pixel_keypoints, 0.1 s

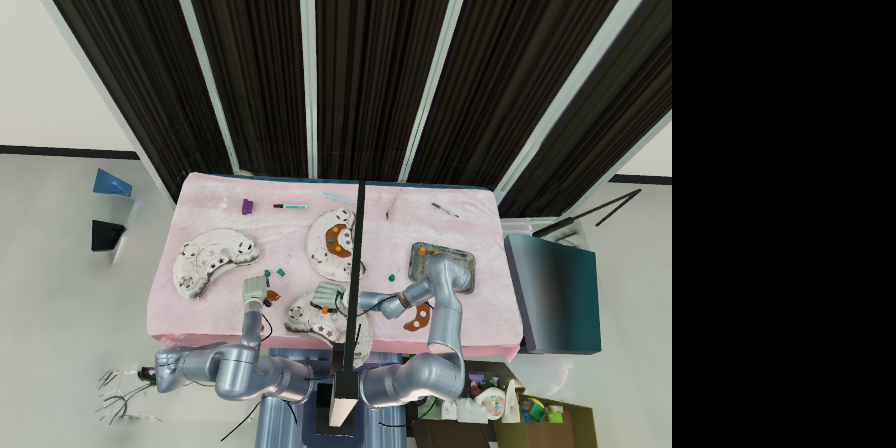R -38 298 1321, -14 78 61, -96 -27 12, 17, tips -18 97 114, -36 116 137, -40 79 98, -50 82 79, -68 78 74. L -242 254 1365, 31 41 86, -19 -86 48, 59, tips -9 82 127, 6 134 142, 15 78 86, 28 81 72, 46 79 68. Camera 1382, 3 -51 -86

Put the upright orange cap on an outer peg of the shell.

R490595502489631502482629501t500500500 L414590504428590503432616507m500500500r500500500
